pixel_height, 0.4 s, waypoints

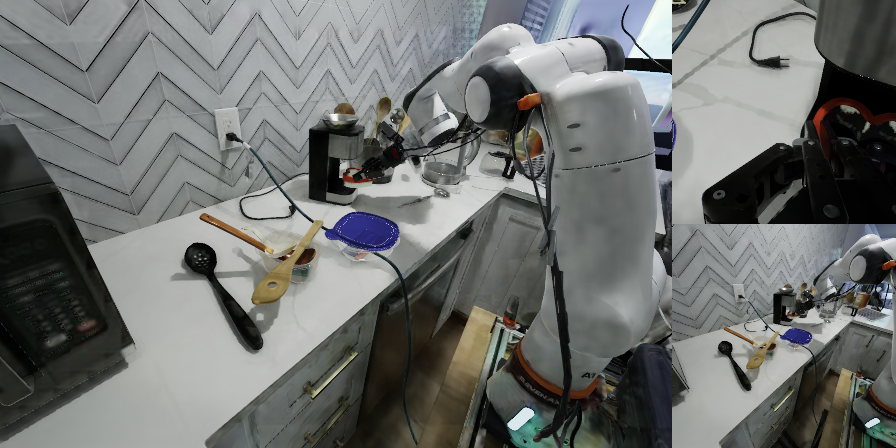R 91 378 908, -84 53 -11, -12 0 99, 9. Camera 488, 3 53 85, 100 -5 0

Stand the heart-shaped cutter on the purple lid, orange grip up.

R359183115500500500491
